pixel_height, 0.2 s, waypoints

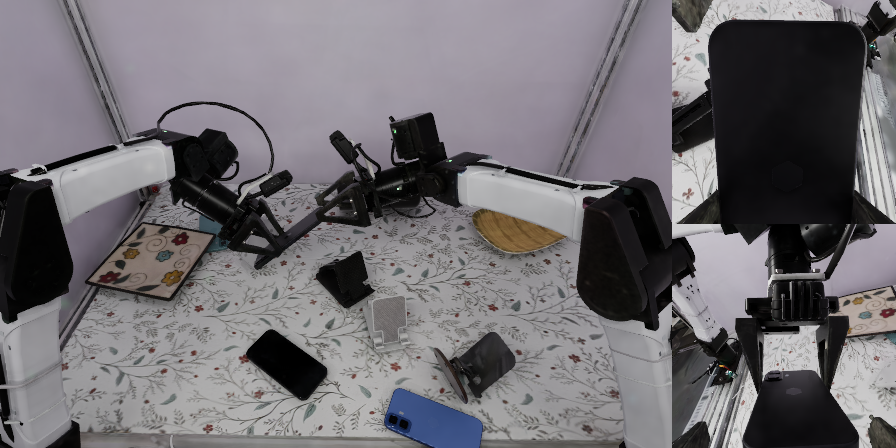R -26 411 529, -96 24 -15, -4 39 92, 94. L -110 470 507, 79 58 -21, 5 -40 -92, 72. Camera 668, -1 65 76, 100 1 0

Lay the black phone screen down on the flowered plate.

R349207256499503491501 L251246190497487506459
